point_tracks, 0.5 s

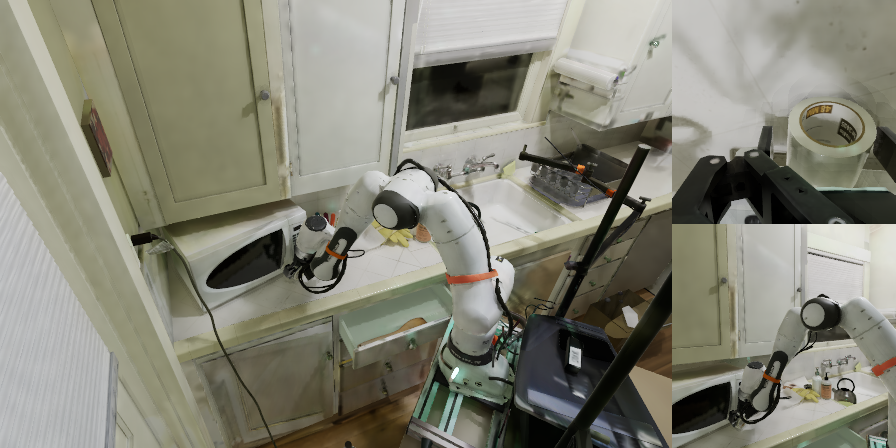R -155 189 1521, -27 55 79, -72 42 -55, 75. Camera 1095, 0 -80 -60
0: (303.0, 256.9, 1.427)
1: (306.0, 265.9, 1.547)
2: (287.4, 277.7, 1.495)

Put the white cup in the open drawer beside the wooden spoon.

0: (302.6, 257.8, 1.428)
1: (305.1, 266.4, 1.548)
2: (286.4, 277.8, 1.497)
